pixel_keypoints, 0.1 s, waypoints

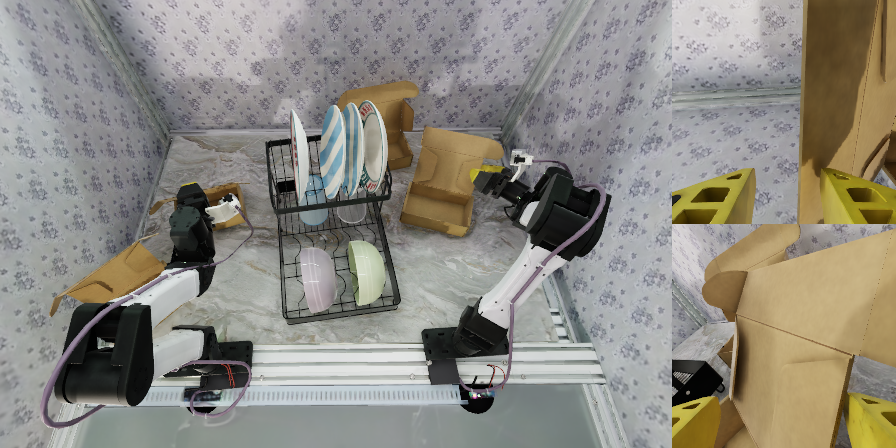R 392 -147 921, -68 -59 44, 67 -26 70, 61. L -344 -79 817, -31 -75 58, 3 60 80, 30. Camera 852, -1 -50 -86

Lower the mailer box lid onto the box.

R681458493636427496647417486 L365511507368477524359450524
